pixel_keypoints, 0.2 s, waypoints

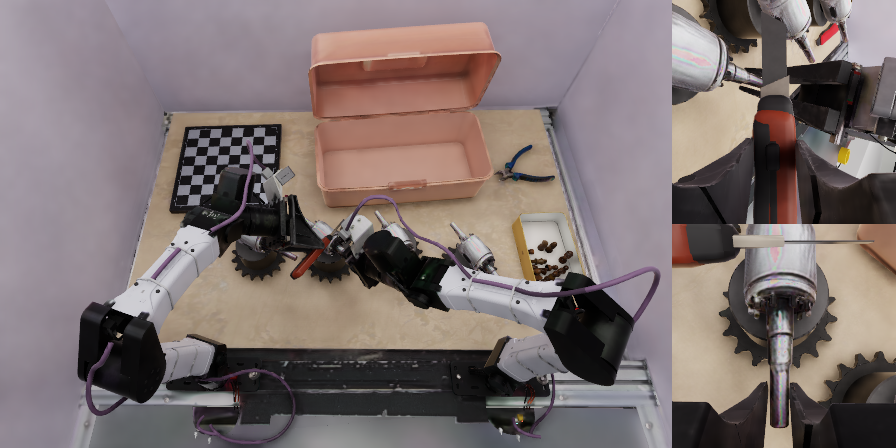R 44 87 950, -55 -19 82, 68 -67 30, 16. L -44 40 875, 86 8 50, 51 -24 -83, 31. Camera 977, -3 -47 -88

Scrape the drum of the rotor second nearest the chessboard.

R555582500516563502523554497 L413509524470513544465518513
